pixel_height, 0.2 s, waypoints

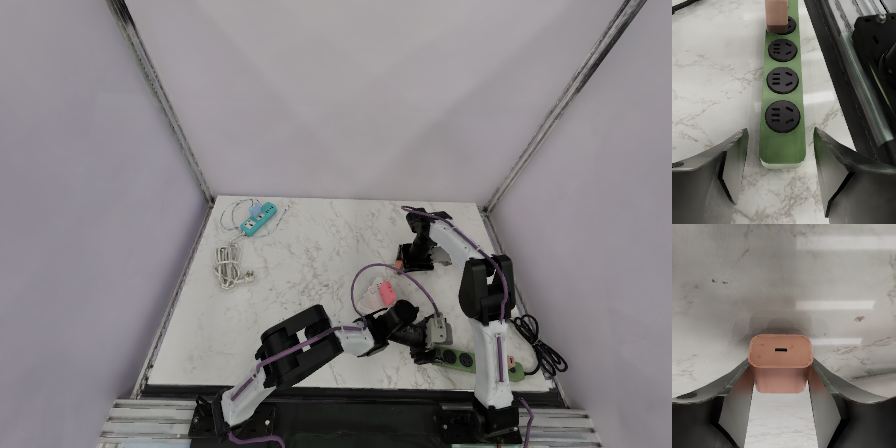R 251 851 487, -1 100 -1, 0 -1 -100, 43. L 307 804 205, 95 26 -18, -18 -1 -98, 54. Camera 876, 2 79 62, 100 -3 0

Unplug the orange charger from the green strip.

R402269016499505500457 L440349072500500500499
